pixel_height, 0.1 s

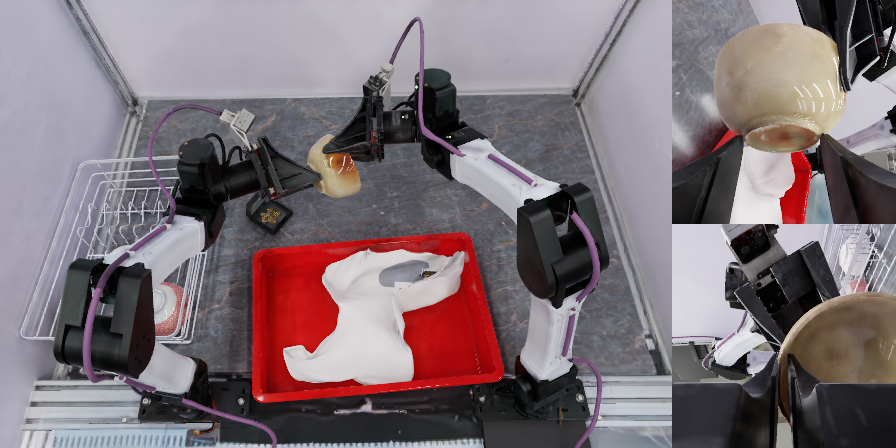R -30 674 525, -99 9 4, 9 99 5, 7. L -72 722 496, 90 8 43, 27 -87 -41, 59. Camera 957, -3 87 48, 100 3 0

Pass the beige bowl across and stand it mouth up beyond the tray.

R332147283500500500493 L309177235500500500465
